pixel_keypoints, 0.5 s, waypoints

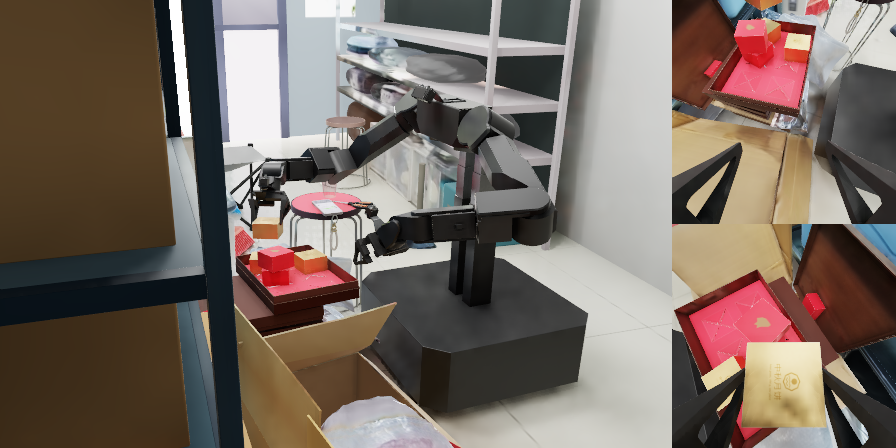R -214 -10 1970, -7 93 -35, -99 -2 14, 80. L 94 88 1697, -45 50 74, 77 -20 60, 99. Camera 829, 0 -94 -34

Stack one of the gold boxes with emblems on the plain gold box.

R432464512440517512413515515 L557516500551541501517557499
